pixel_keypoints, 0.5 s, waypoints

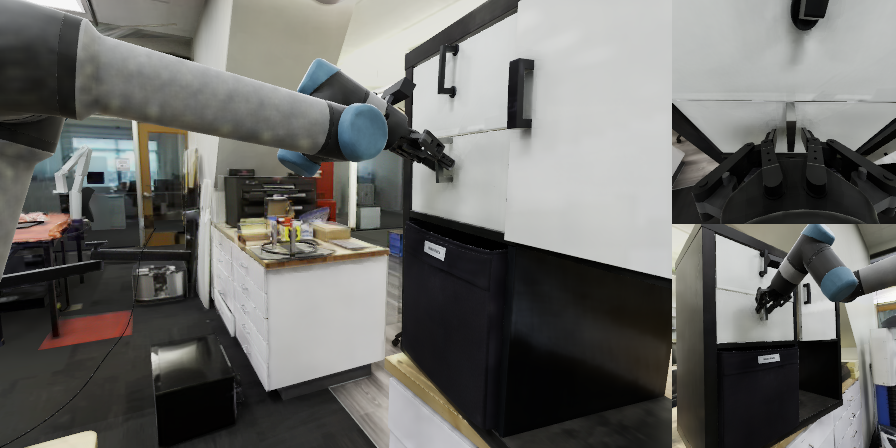R 203 -121 714, 84 46 29, 28 9 -96, 40. Camera 484, 2 -99 -14

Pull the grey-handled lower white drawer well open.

R555359495596409492612406499
